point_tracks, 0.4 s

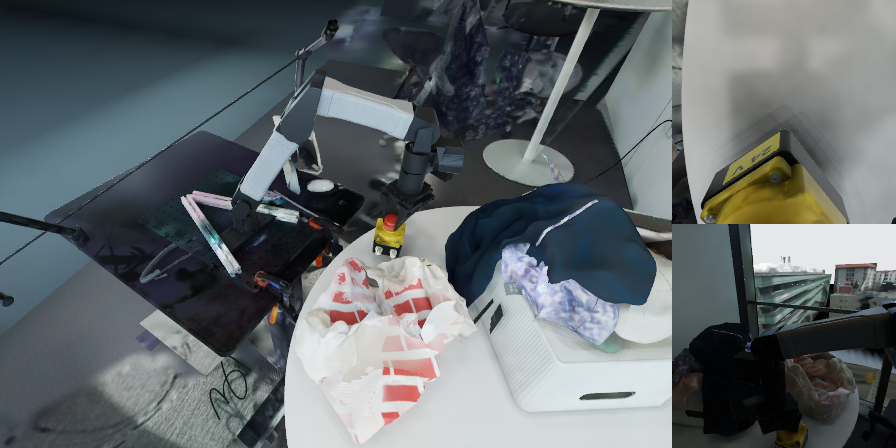R 134 -5 852, -4 71 70, 63 56 -54, 33. Camera 687, 0 -72 -69
0: (398.6, 183.0, 0.768)
1: (383.2, 216.2, 0.866)
2: (398.6, 228.1, 0.838)

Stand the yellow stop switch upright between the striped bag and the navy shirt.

0: (398.8, 191.1, 0.780)
1: (389.1, 226.9, 0.869)
2: (395.0, 231.3, 0.858)
